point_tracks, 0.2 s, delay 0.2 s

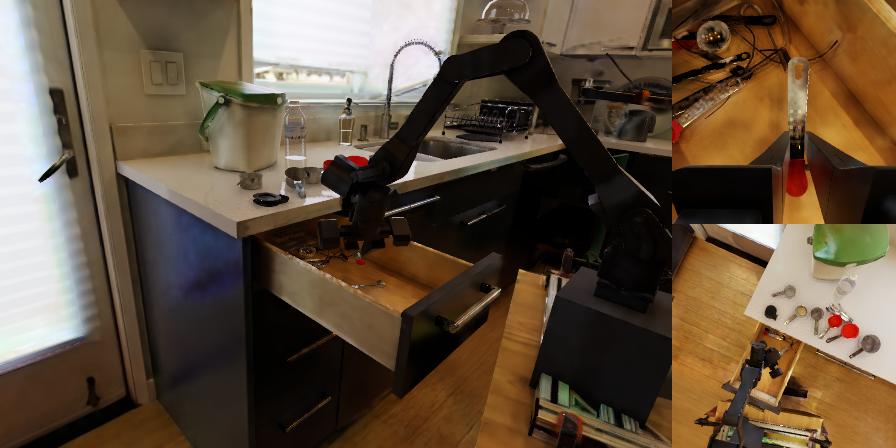R 48 63 848, -12 63 77, 98 -3 18, 10. Camera 269, 6 -93 -35
0: (368.4, 217.8, 0.755)
1: (351.5, 253.6, 0.845)
2: (364.8, 252.9, 0.851)

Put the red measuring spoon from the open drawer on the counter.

0: (360.9, 148.8, 0.698)
1: (335.5, 193.4, 0.783)
2: (345.7, 192.2, 0.793)
